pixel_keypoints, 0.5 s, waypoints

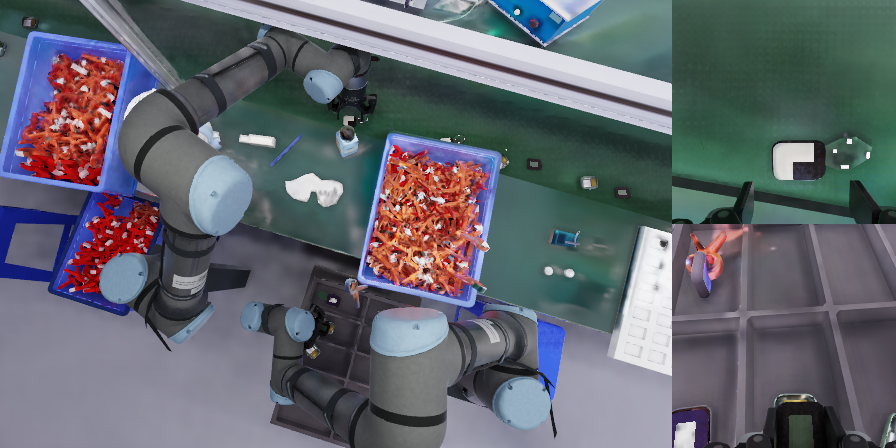R -40 344 1091, 58 34 74, -36 92 -14, 35. L 43 -330 1021, -1 29 96, 100 8 -2, 68. Camera 1008, 0 -15 -99

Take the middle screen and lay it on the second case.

R469649523494651519491660523 L516301500530342500499339500
